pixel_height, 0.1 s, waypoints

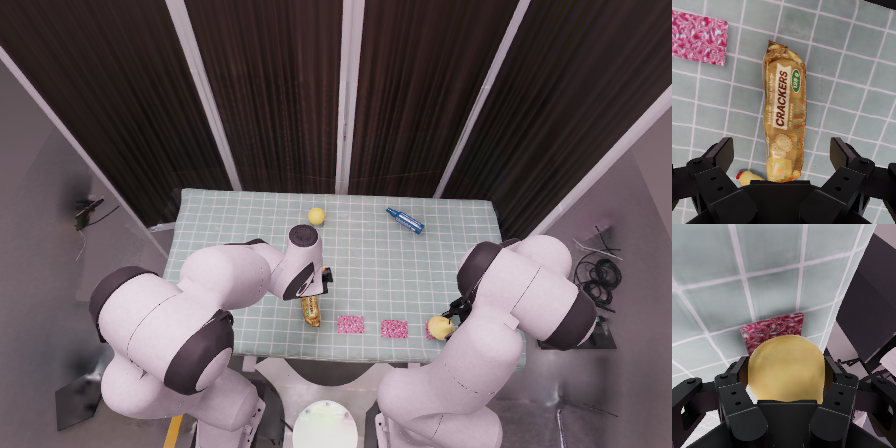R 370 1183 336, -68 71 -21, -3 -31 -95, 63. L -60 1114 435, 0 100 0, -98 -1 -19, 85. Camera 1222, 2 86 51, 100 -2 0

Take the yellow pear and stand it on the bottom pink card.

R447327039500499500522 L309290091501501500499
